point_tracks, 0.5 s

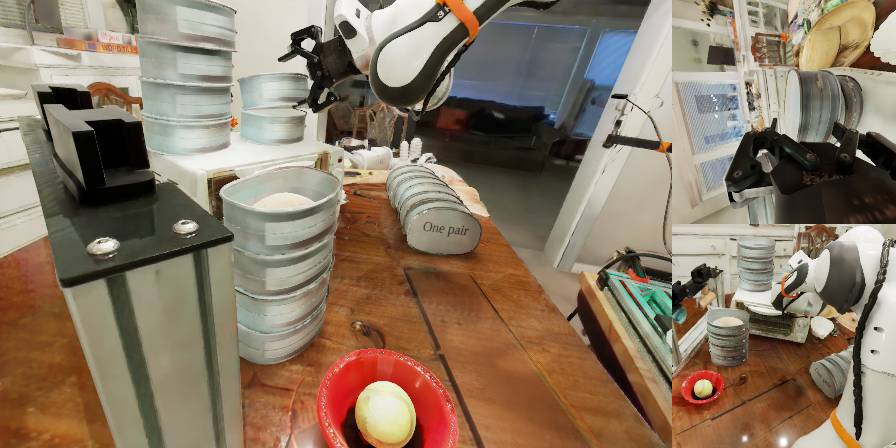R -101 -293 679, -83 13 54, 28 93 22, 88. Camera 363, 10 -89 -44
0: (335.6, 61.0, 0.614)
1: (279.5, 56.7, 0.667)
2: (295.9, 110.1, 0.691)

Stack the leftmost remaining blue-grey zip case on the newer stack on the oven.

0: (367.9, 42.9, 0.574)
1: (305.4, 41.5, 0.628)
2: (323.0, 98.2, 0.651)
